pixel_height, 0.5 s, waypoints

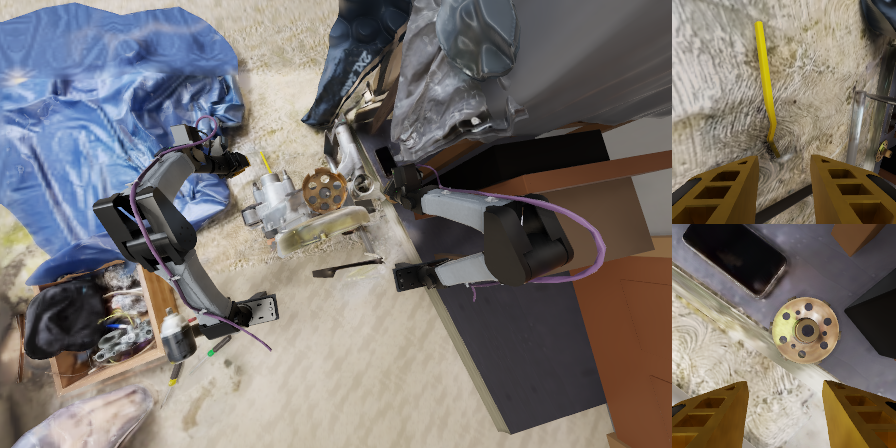R 303 703 206, 18 91 39, 88 3 -47, 45. L -283 711 289, 50 81 32, 76 -58 30, 30. Camera 855, 9 99 10, 100 -9 0

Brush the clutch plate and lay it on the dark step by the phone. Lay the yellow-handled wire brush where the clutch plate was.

R398193161501502498501 L245167140499499500501
